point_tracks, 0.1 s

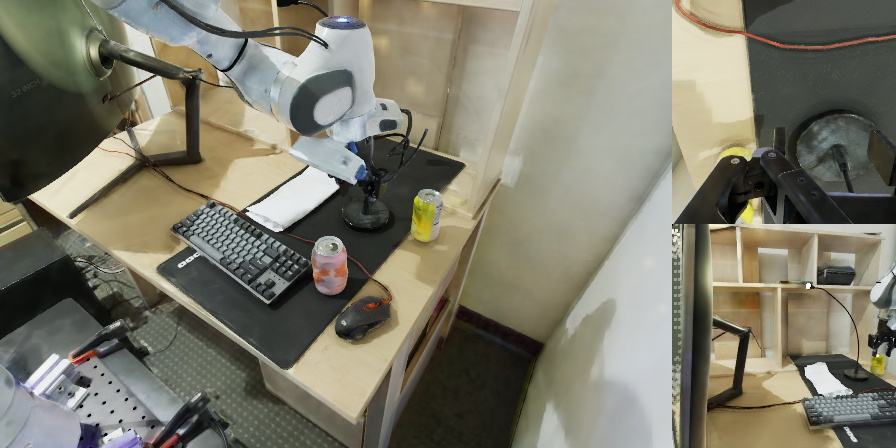R 43 -53 780, 10 67 73, -77 -41 49, 64. Camera 624, -1 -76 -65
0: (353.1, 151.2, 0.693)
1: (373.4, 206.2, 0.760)
2: (341.2, 190.8, 0.801)

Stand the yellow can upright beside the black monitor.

0: (375.6, 149.0, 0.682)
1: (395.3, 204.4, 0.750)
2: (361.8, 188.5, 0.792)
